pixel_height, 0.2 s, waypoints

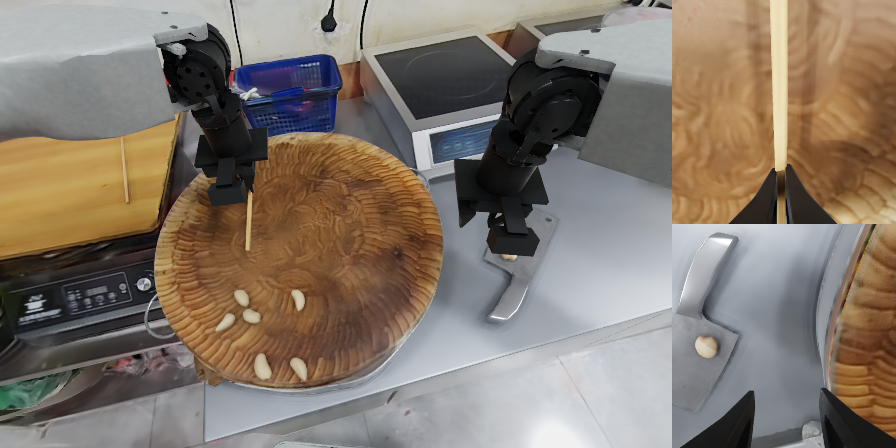R 188 380 269, 1 100 2, -99 1 14, 39. L -171 376 353, -2 100 2, -99 -2 -13, 5. Camera 555, -5 81 58, 100 6 0

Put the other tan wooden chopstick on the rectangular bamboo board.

R457228175499493501501 L230181180500496500495
